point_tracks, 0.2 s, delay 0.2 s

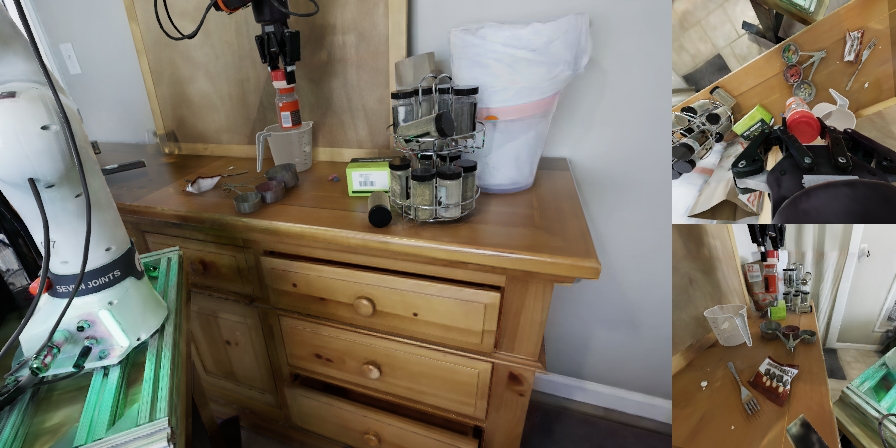R -117 -322 841, 12 88 47, -64 -29 71, 53. Camera 351, -9 -88 -46
0: (273.3, 18.6, 0.785)
1: (292.8, 79.9, 0.815)
2: (275.0, 79.2, 0.867)

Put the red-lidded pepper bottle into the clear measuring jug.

0: (272.8, 21.1, 0.895)
1: (284.5, 75.2, 0.938)
2: (277.4, 74.9, 0.962)
